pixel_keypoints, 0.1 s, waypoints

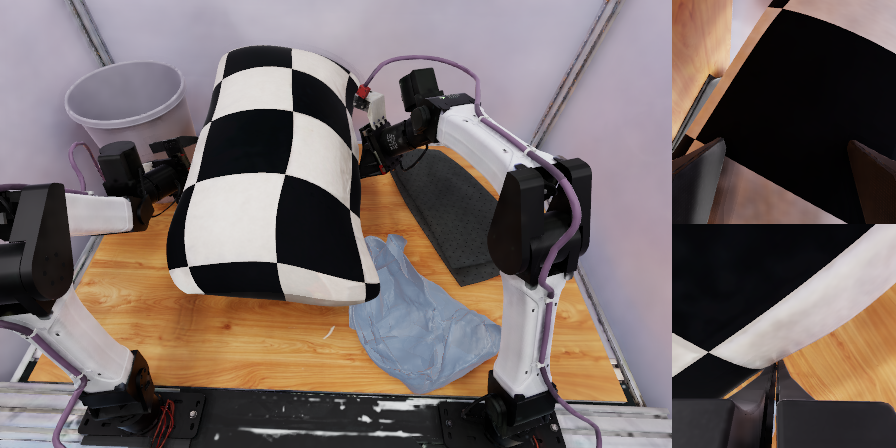R 52 -112 777, -74 17 66, 52 -49 70, 0. L -265 -139 783, 45 -51 73, -27 -86 -44, 87. Camera 712, 1 -62 -78

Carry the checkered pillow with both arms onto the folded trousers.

R573375445516403438520396440 L337419448377348443396418444
